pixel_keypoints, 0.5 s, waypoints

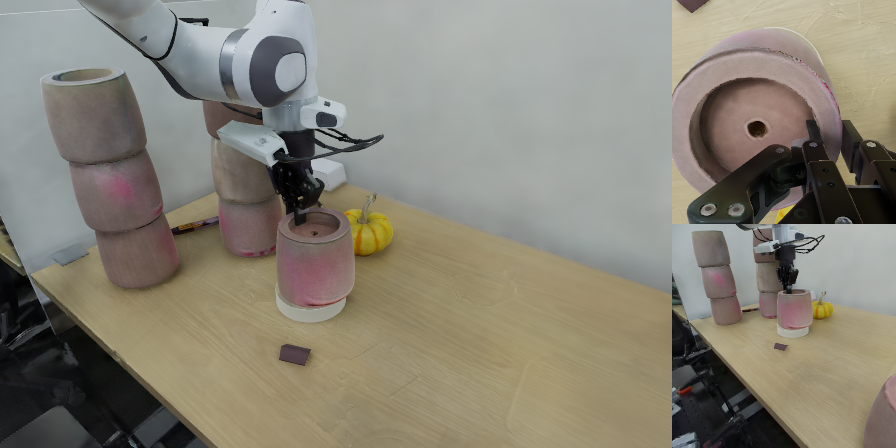R -72 -16 782, -1 86 52, -67 -39 63, 20. Camera 556, 0 -85 -52

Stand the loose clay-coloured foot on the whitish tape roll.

R454396503463492510454485498
